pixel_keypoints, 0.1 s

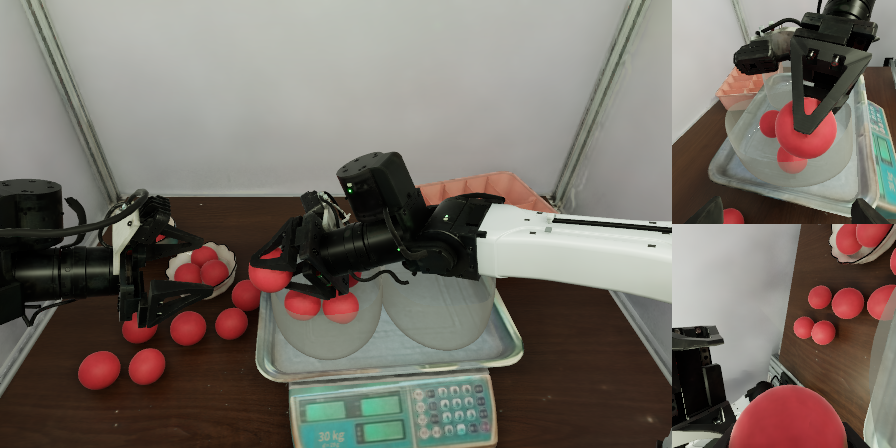R -84 60 562, -88 26 39, 47 55 69, 54. L -173 53 535, 88 -1 48, 34 72 -61, 75. Camera 657, 0 -77 -64

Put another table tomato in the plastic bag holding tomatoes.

R528488521437533524469543533 L217598561321662557323572568
